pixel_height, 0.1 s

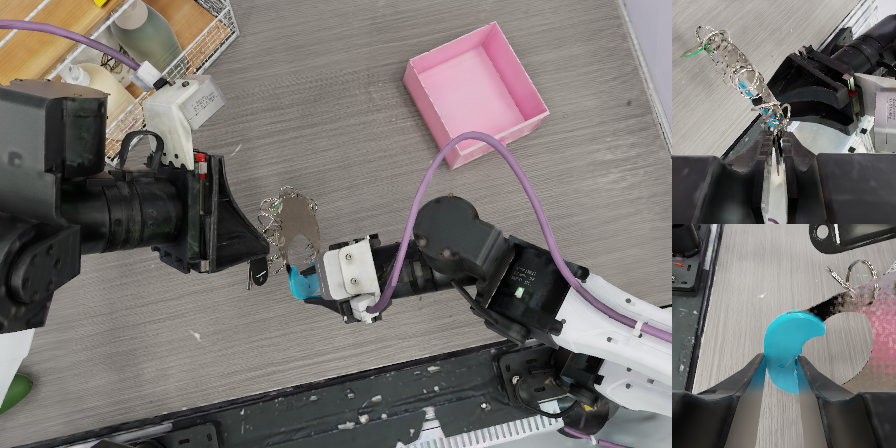R -31 580 35, -94 29 -16, -20 -11 97, 28. L -83 479 74, 71 67 22, 70 -64 -31, 7. Camera 764, 0 98 18, 100 0 0

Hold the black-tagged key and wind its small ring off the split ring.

R298296186488509513472 L254250297480495501493
